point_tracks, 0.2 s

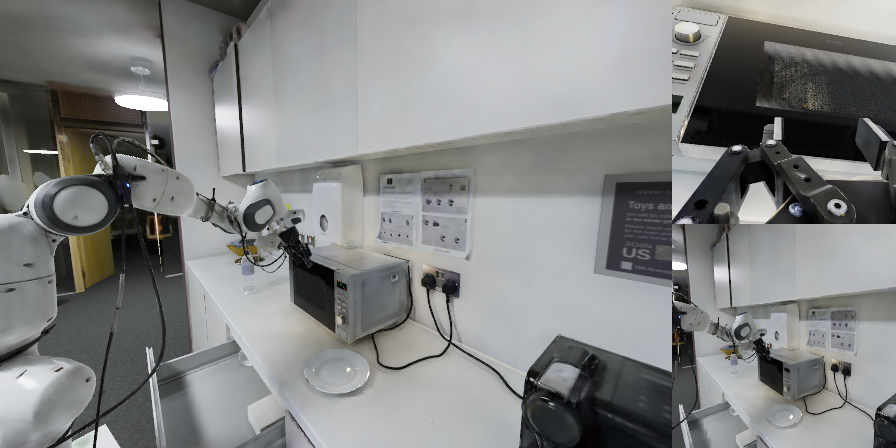R -118 145 1002, 38 81 45, -71 -6 70, 60. Camera 542, -2 -99 -14
0: (289.5, 237.5, 0.948)
1: (311.1, 264.8, 0.974)
2: (297.6, 261.3, 1.030)

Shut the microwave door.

0: (282.6, 237.1, 0.928)
1: (307.1, 265.7, 0.946)
2: (289.1, 260.2, 1.022)
